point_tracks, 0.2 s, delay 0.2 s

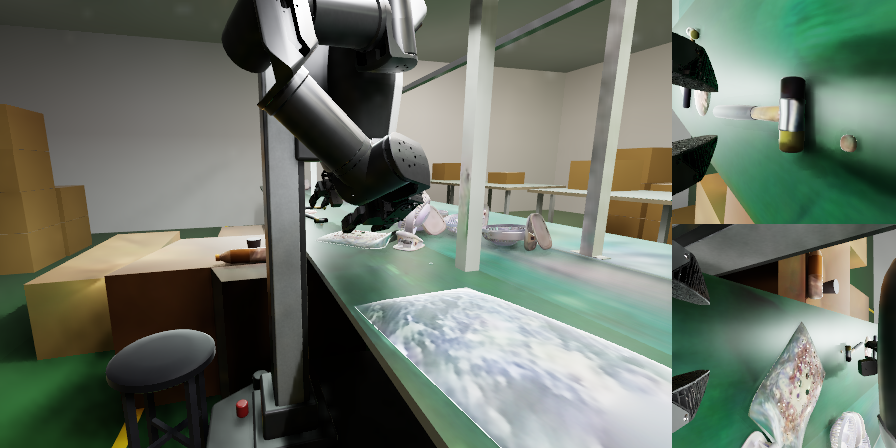R 62 15 813, -23 34 91, 96 -5 26, 59. L -90 -83 1560, -32 54 78, -90 8 -42, 39. Camera 264, -1 -98 -18
0: (377.2, 212.2, 0.703)
1: (345.7, 230.9, 0.803)
2: (375.5, 229.1, 0.823)
10: (324.5, 191.2, 1.467)
11: (311.5, 207.1, 1.548)
12: (322.9, 206.4, 1.572)

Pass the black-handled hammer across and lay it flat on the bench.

done
